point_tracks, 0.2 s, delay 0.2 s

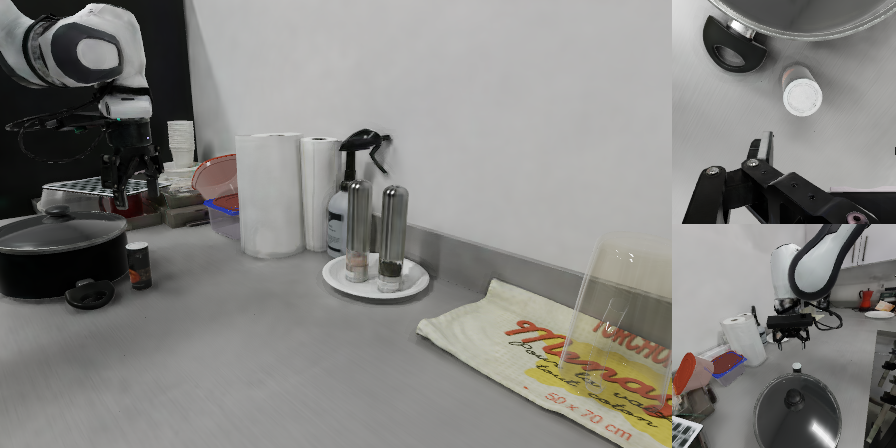R -383 -40 824, -2 95 32, 24 -31 92, 88. Camera 399, 2 -95 -31
0: (130.9, 141.5, 0.786)
1: (120.0, 211.4, 0.775)
2: (156.9, 196.6, 0.874)

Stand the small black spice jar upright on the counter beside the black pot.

0: (123.2, 132.1, 0.769)
1: (110.8, 203.2, 0.756)
2: (149.7, 190.0, 0.855)
